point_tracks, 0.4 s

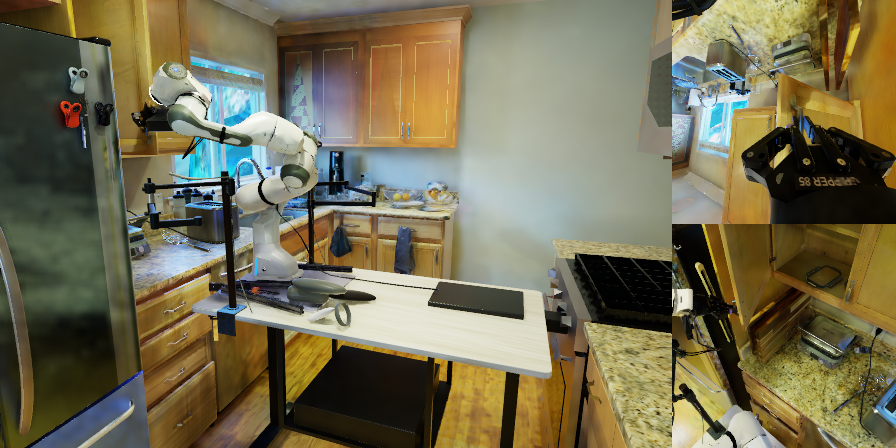R -673 -340 1555, -58 34 74, -74 16 -65, 13. Camera 578, 0 -98 -20
0: (155.6, 110.3, 1.466)
1: (151.2, 128.2, 1.565)
2: (141.7, 128.4, 1.544)

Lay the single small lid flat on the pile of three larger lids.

0: (154.1, 108.1, 1.461)
1: (152.9, 126.9, 1.568)
2: (136.6, 126.8, 1.531)
